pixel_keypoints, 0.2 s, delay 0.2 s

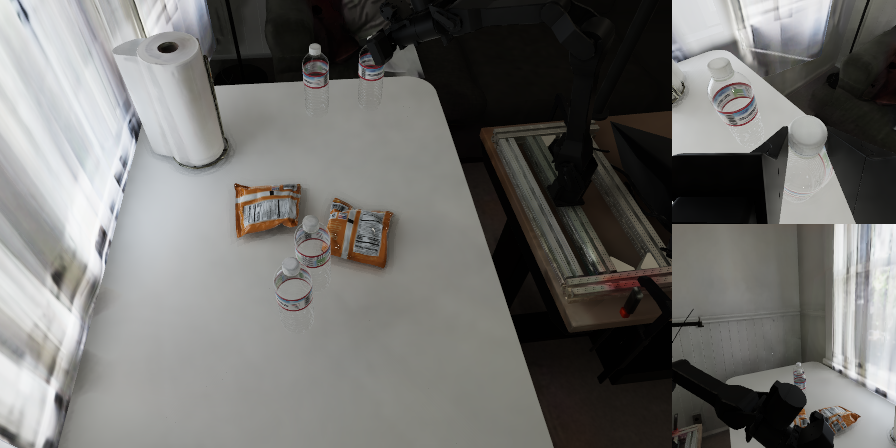R 91 -432 1173, -68 -5 74, 59 -63 50, 23. Camera 848, 0 -62 -78

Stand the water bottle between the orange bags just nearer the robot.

R577217506529245500545224511
